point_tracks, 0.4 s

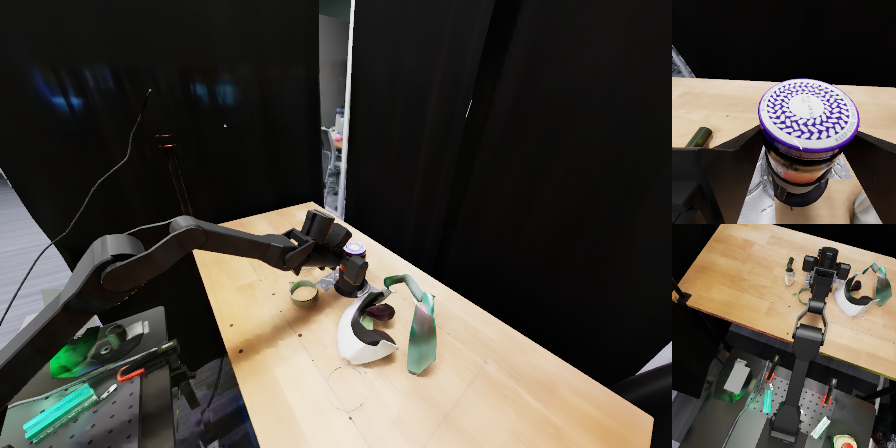R 47 97 673, 65 15 74, 66 37 -65, 66. Camera 501, 3 -88 -47
0: (323.2, 256.0, 0.583)
1: (342.2, 251.4, 0.701)
2: (363.6, 265.5, 0.644)

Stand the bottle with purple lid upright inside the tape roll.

0: (323.0, 252.0, 0.578)
1: (347.2, 250.7, 0.681)
2: (358.5, 257.9, 0.652)
